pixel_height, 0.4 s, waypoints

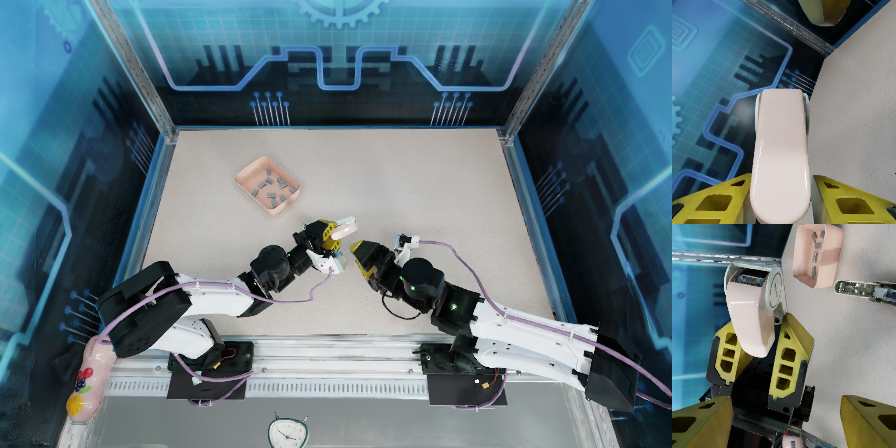R 46 748 353, -72 26 65, 26 96 -9, 54. L -6 754 423, 71 1 70, 35 86 -37, 27. Camera 944, 0 86 50, 100 0 0

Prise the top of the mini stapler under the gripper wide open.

R354256200497510519501 L329237183517506525473
